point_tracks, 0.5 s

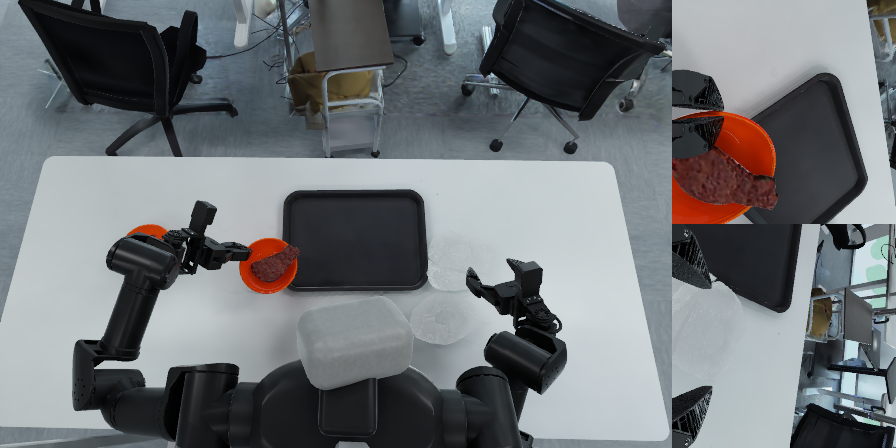R 379 96 1210, -16 -50 85, 98 -21 6, 92. L -235 72 1296, 56 1 83, 76 40 -52, 4. Camera 1350, -1 -36 -93
0: (509.5, 291.9, 1.108)
1: (465.7, 267.1, 1.206)
2: (508.6, 257.5, 1.213)
10: (213.8, 252.7, 1.197)
11: (251.3, 252.7, 1.290)
12: (245.3, 248.9, 1.303)

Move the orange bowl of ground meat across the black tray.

10: (253.8, 220.2, 1.228)
11: (288.1, 225.7, 1.319)
12: (283.6, 222.2, 1.330)
